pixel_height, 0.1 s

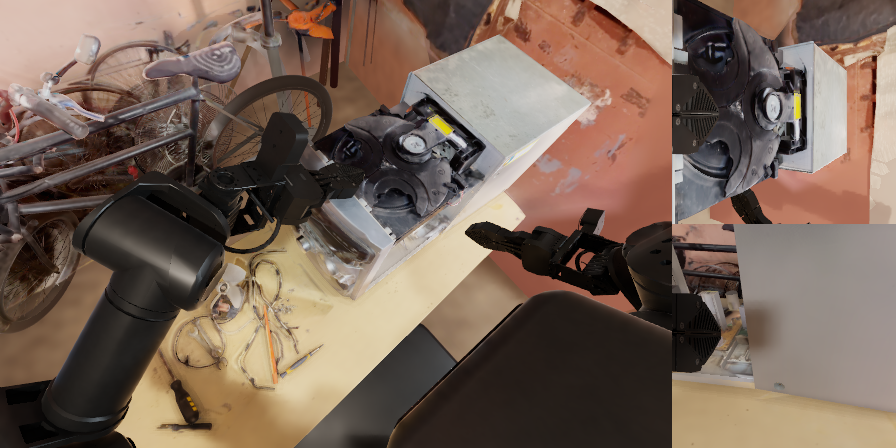R 314 691 299, -61 57 55, 35 82 -46, 0. L 33 481 309, 67 54 51, 59 2 -80, 0. Camera 816, 0 91 42, 100 0 0

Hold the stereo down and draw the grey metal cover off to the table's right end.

R467235104500500500500 L350184318496498502500
